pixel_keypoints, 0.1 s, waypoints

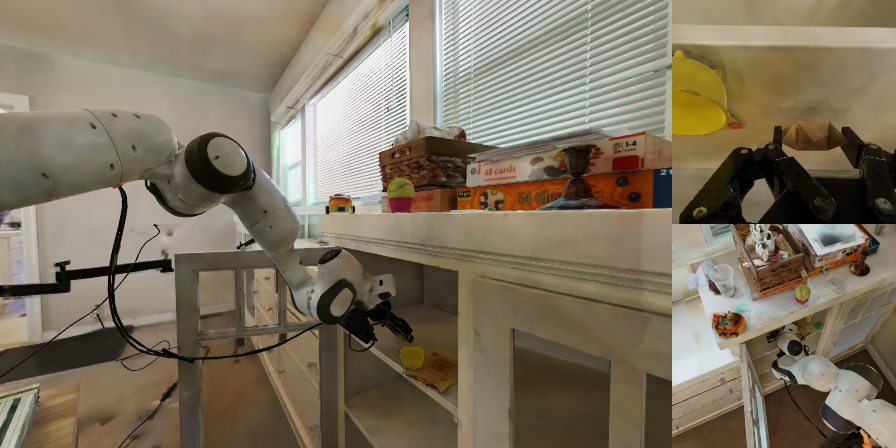R 195 323 793, 62 71 34, -46 -2 89, 60. Camera 388, -2 -100 -4

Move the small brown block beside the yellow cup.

R563628413598671421588662384
